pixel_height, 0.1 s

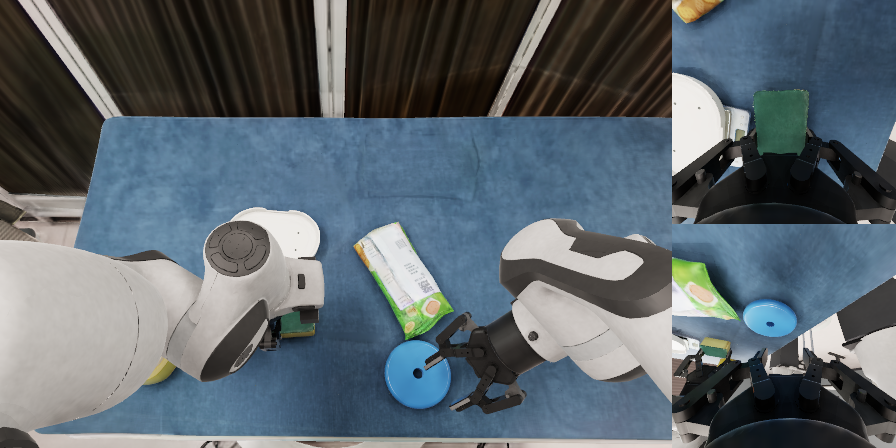R 160 763 75, -62 71 -34, 52 5 -85, 56. L -105 830 189, 0 100 0, 6 0 -100, 63. Camera 848, 0 92 39, 100 0 0

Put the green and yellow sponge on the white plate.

R446382085500500500501 L268287059499505501501
